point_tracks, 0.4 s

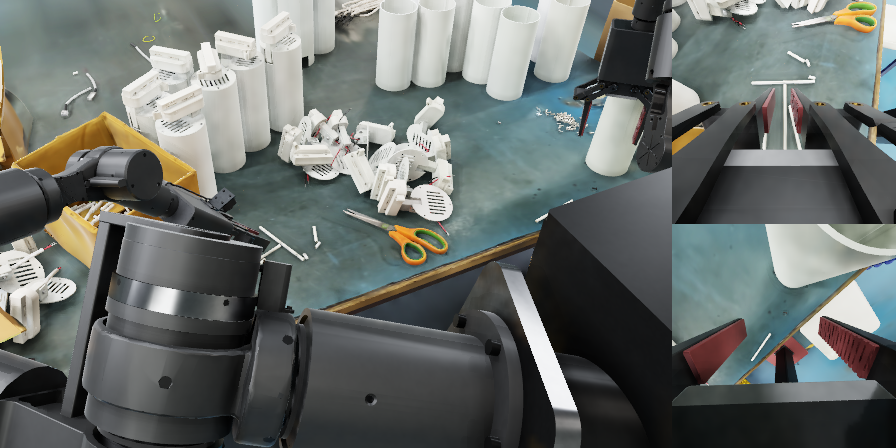R 503 -159 1175, 1 74 67, 95 21 -25, 86. L -137 26 1077, 45 25 86, 69 51 -51, 21. Camera 817, 0 -72 -69
0: (625.8, 80.2, 1.095)
1: (577.2, 133.3, 1.188)
2: (637.1, 143.1, 1.162)
10: (211.3, 222.0, 0.974)
11: (262.8, 245.8, 1.066)
12: (247.8, 233.4, 1.087)

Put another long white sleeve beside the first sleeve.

0: (625.6, 80.2, 1.095)
1: (577.2, 133.2, 1.188)
2: (637.0, 143.0, 1.162)
10: (221.0, 226.8, 0.990)
11: (271.2, 250.2, 1.082)
12: (255.9, 237.6, 1.104)
